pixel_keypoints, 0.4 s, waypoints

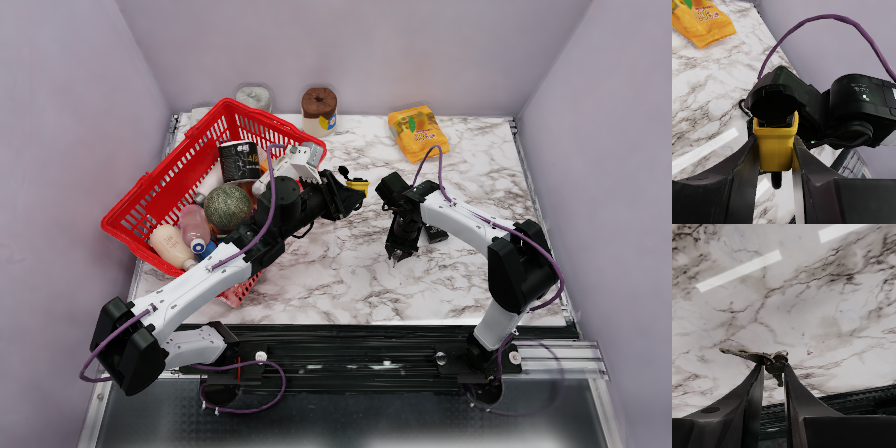R 157 78 995, 1 39 92, 94 30 -14, 17. L 39 -67 798, 73 -54 42, 60 19 -78, 25. Camera 973, 2 -47 -88

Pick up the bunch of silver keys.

R580508440562525449570529454 L485522509535484519528481495
